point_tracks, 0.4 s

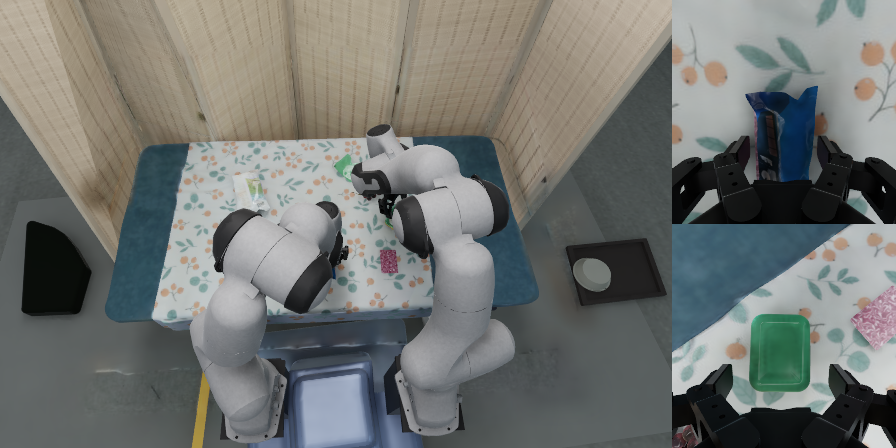R 209 -56 1377, 27 64 72, -59 70 -40, 85. L -29 125 1343, 0 49 87, 100 -3 2, 62. Camera 1264, 1 -49 -87
0: (391.2, 182.4, 1.291)
1: (405.3, 197.3, 1.398)
2: (388.9, 218.2, 1.356)
10: (326.9, 245.4, 1.239)
11: (339.6, 261.0, 1.344)
12: (315.2, 261.7, 1.343)

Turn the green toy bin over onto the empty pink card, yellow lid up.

0: (393.1, 189.6, 1.315)
1: (406.9, 203.5, 1.422)
2: (390.6, 224.3, 1.381)
10: (326.4, 244.0, 1.230)
11: (342.8, 259.8, 1.336)
12: (311.1, 260.6, 1.334)
